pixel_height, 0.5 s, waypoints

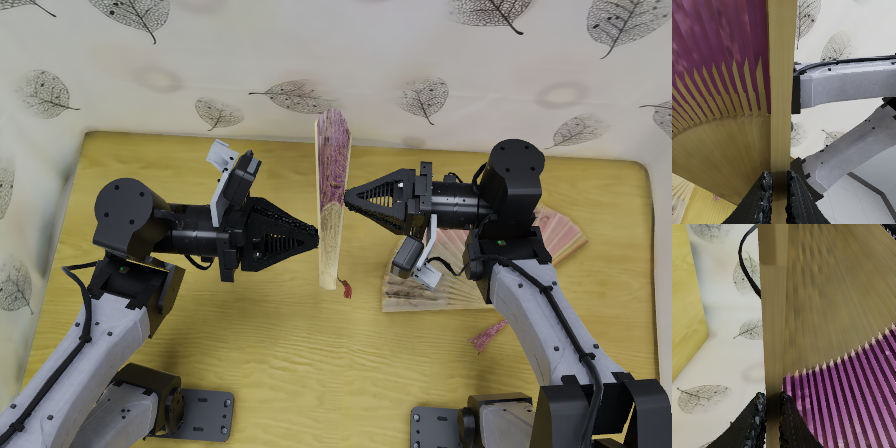R 23 630 272, -100 4 9, -3 -100 3, 10. L -30 586 206, 100 -3 -8, -8 -58 -81, 10. Camera 876, 0 93 36, 100 0 0

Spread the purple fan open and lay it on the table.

R353189241475501499490 L303237311557499492490
